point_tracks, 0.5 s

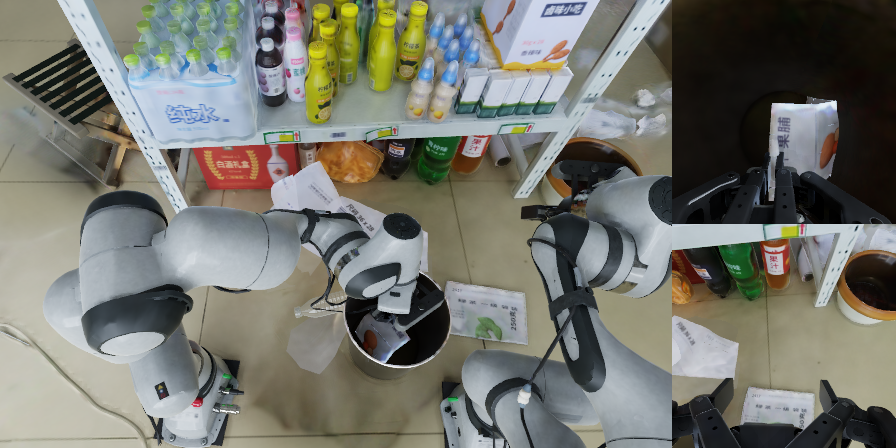R 465 -15 888, 4 4 100, 100 9 -4, 90. L 141 230 989, 6 65 75, -82 46 -33, 9. Camera 1138, 2 -52 -85
0: (577.0, 213.9, 0.768)
1: (521.3, 215.3, 0.890)
2: (571.7, 219.4, 0.886)
10: (395.4, 291.7, 0.899)
11: (388.6, 320.5, 0.984)
12: (397.6, 314.2, 0.994)

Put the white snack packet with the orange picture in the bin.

10: (394.4, 294.4, 0.904)
11: (388.5, 319.9, 0.995)
12: (394.9, 315.3, 1.002)
